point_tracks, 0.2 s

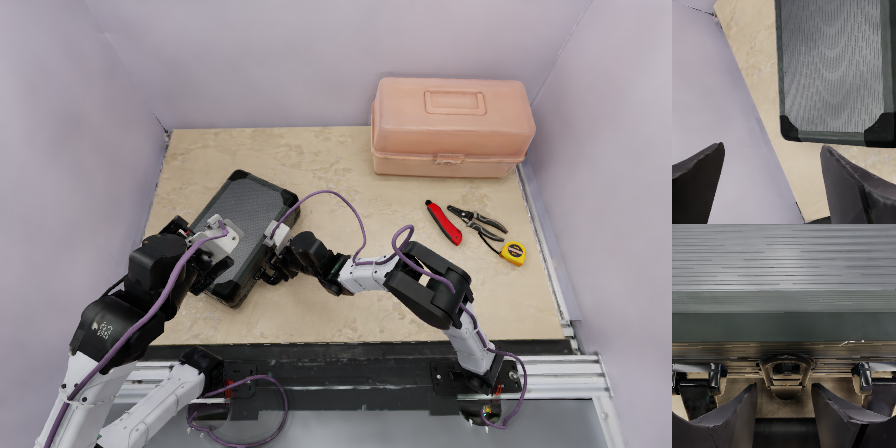R -161 91 966, -80 -15 58, 46 -79 41, 41. L -285 48 698, -2 -47 88, 67 65 36, 73. Camera 925, -1 -47 -88
0: (309.6, 268.5, 0.896)
1: (269.2, 268.0, 0.953)
2: (281.4, 248.8, 0.979)
10: (162.2, 288.3, 0.592)
11: (206.5, 264.1, 0.715)
12: (167.2, 233.7, 0.682)

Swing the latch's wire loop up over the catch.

0: (313.8, 269.4, 0.888)
1: (271.3, 267.5, 0.940)
2: (283.8, 247.9, 0.966)
10: (162.1, 288.3, 0.592)
11: (206.3, 264.0, 0.715)
12: (167.3, 233.8, 0.682)
